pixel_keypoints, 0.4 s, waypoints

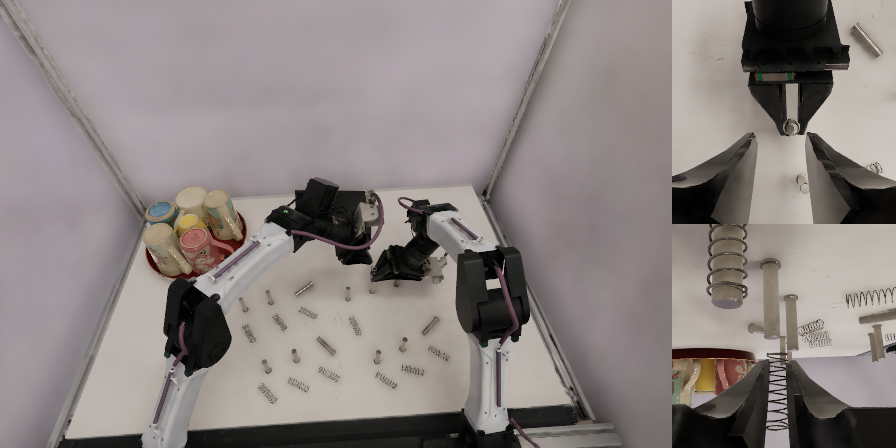R 107 134 913, -45 63 63, 8 73 -68, 14. L 78 68 849, 86 29 42, 7 75 -65, 36. Camera 859, -3 -66 -75

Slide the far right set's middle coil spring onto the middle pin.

R569531492541567489542576500 L496529516539568512536537519
